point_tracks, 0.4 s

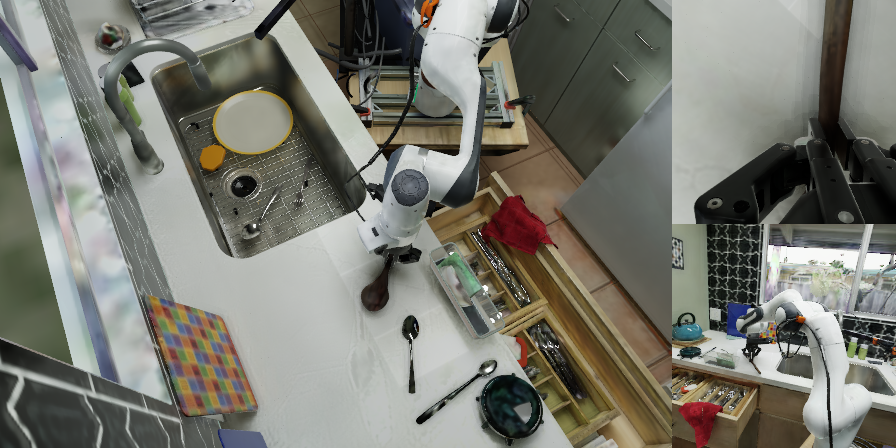R 133 88 1201, 0 45 89, 92 34 -17, 14. Camera 1382, 0 -45 -89
0: (395.8, 238.9, 1.094)
1: (383.7, 257.3, 1.204)
2: (396.9, 262.2, 1.199)

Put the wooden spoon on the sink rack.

0: (397.8, 229.6, 1.056)
1: (388.3, 250.2, 1.165)
2: (396.2, 253.1, 1.162)
